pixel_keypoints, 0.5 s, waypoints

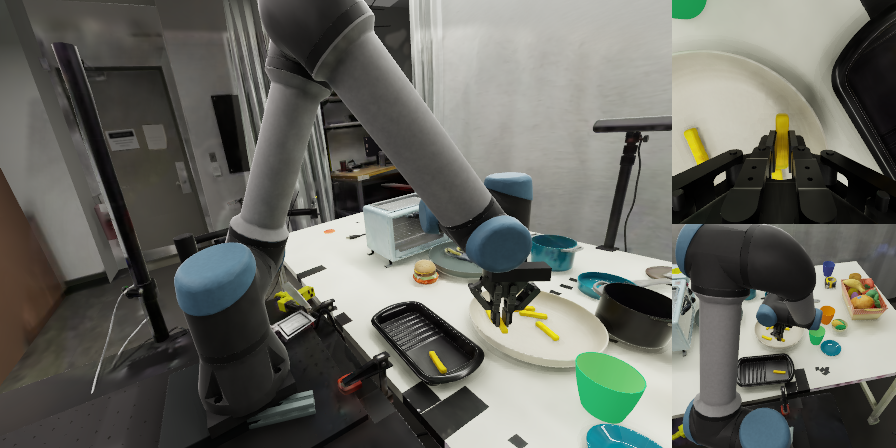R 351 198 580, 13 95 30, -97 6 24, 10. Camera 478, -14 -94 -30

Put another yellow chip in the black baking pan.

R631578469635655473625654469
